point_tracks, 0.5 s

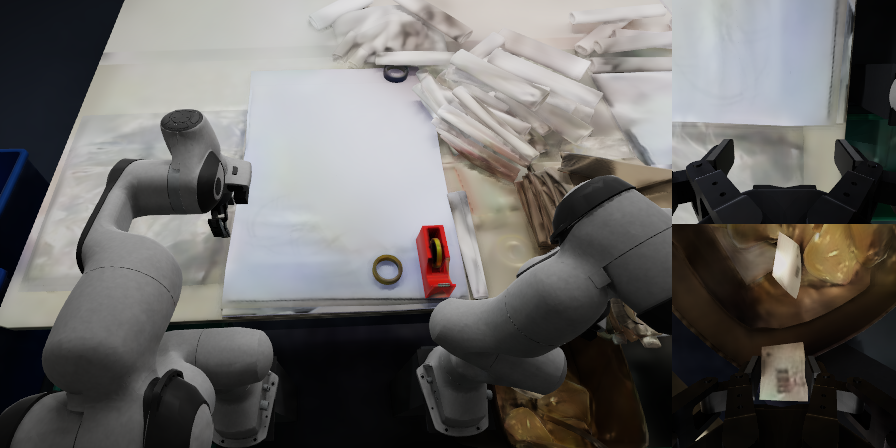R 553 311 1065, -15 65 74, -45 62 -64, 38. L -264 -14 925, -1 50 87, 3 87 -50, 85. Camera 1096, -1 -50 -87
0: (557.4, 314.3, 0.976)
1: (533.9, 326.4, 1.084)
2: (531.3, 343.2, 1.047)
10: (214.7, 190.0, 0.821)
11: (225.2, 237.4, 0.899)
12: (230.2, 200.4, 0.951)

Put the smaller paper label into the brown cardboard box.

0: (547.7, 339.3, 1.030)
1: (525.2, 354.6, 1.124)
2: (524.4, 360.3, 1.111)
